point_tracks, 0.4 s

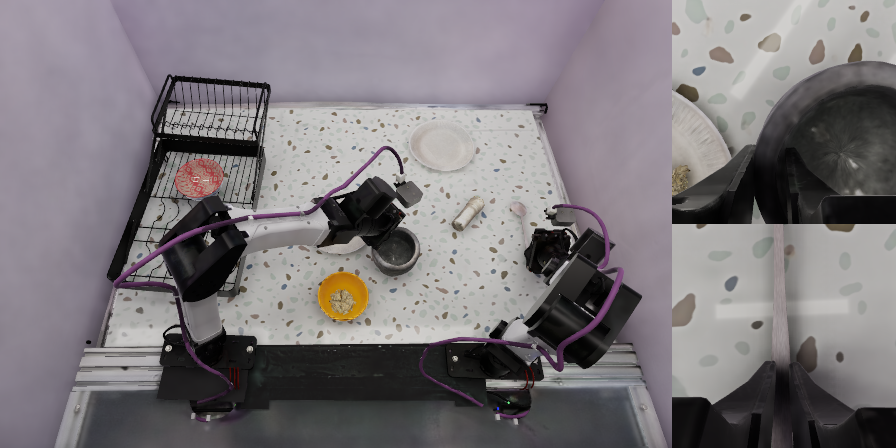R 470 64 1024, 2 -39 92, 100 3 -1, 10. L 111 19 967, 57 -2 82, 60 69 -40, 17. Camera 942, 1 -49 -87
0: (552.4, 275.6, 0.914)
1: (523.7, 250.4, 1.024)
2: (536.2, 250.8, 1.024)
10: (356.8, 234.2, 0.869)
11: (389.9, 238.0, 0.960)
12: (379.6, 226.8, 0.975)

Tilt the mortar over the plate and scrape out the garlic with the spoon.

0: (552.3, 275.6, 0.914)
1: (516.9, 250.2, 1.024)
2: (543.0, 250.9, 1.024)
10: (355.0, 237.3, 0.877)
11: (389.1, 246.3, 0.966)
12: (372.7, 228.1, 0.990)
